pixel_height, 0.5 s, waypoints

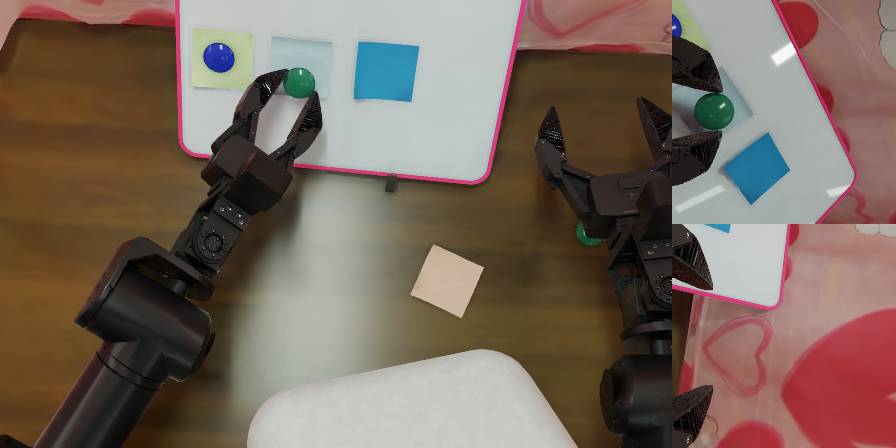R 289 899 301, -9 30 95, 100 -2 10, 92. L -47 965 336, 41 31 85, 78 36 -51, 38. Camera 1122, 0 99 17, 100 0 0

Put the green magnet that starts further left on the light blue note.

L299069136504493497492
